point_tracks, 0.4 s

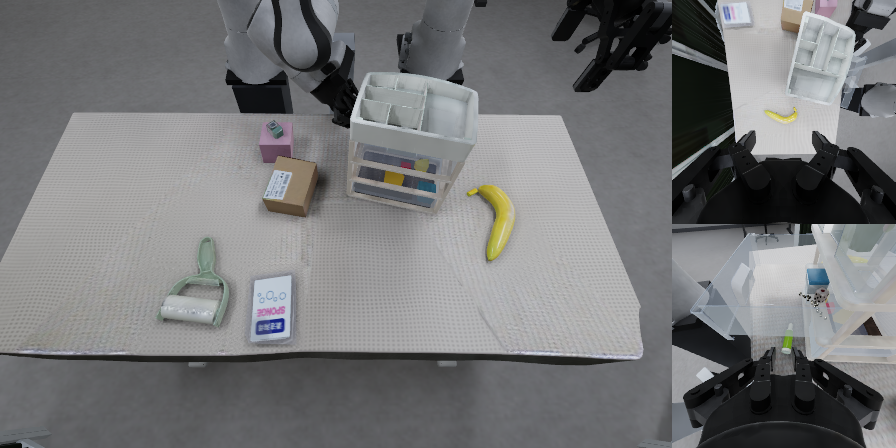R 67 -260 830, 69 44 57, -21 88 -43, 27. L 284 -198 397, 0 46 89, 2 -89 46, 85. Camera 659, 0 -45 -89
0: (329.2, 87.6, 0.761)
1: (364.3, 113.3, 0.840)
2: (361.0, 127.3, 0.820)
10: (660.2, -64.4, 0.290)
11: (560.0, 31.6, 0.421)
12: (586.7, 89.6, 0.373)

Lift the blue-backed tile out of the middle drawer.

0: (316.7, 91.0, 0.737)
1: (349.2, 113.5, 0.830)
2: (355.6, 123.2, 0.800)
10: (660.0, -64.3, 0.290)
11: (560.0, 31.6, 0.421)
12: (586.6, 89.6, 0.373)
